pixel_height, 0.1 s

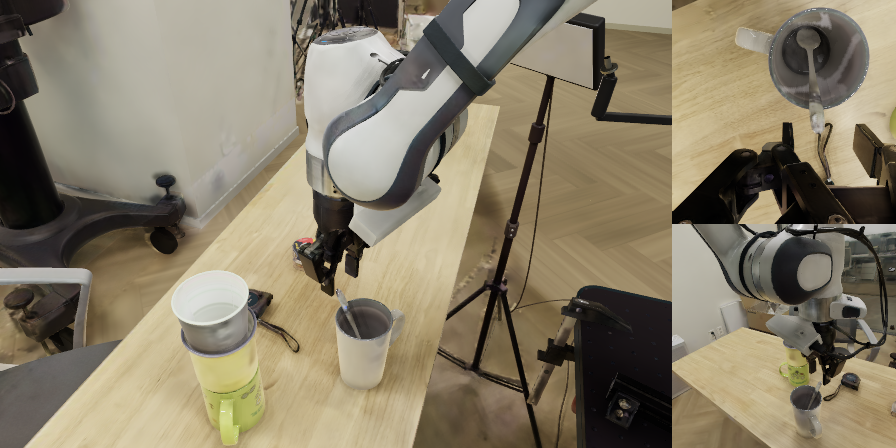R 6 487 525, -1 100 0, -66 -1 -75, 45. Camera 663, 0 59 80, 100 0 0

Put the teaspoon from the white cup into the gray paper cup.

R338293146500500499499
